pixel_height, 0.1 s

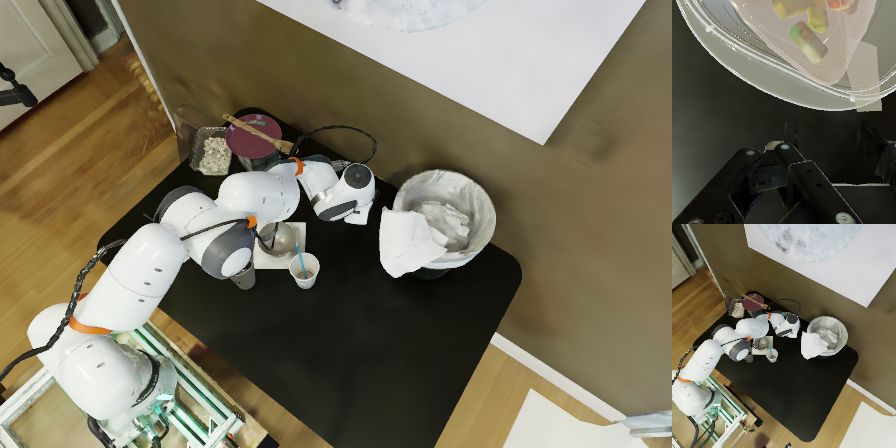R 112 1227 702, 11 96 26, 80 -24 55, 49. Camera 1291, 2 88 47, 100 -2 0

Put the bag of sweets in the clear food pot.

R362210066500500499501
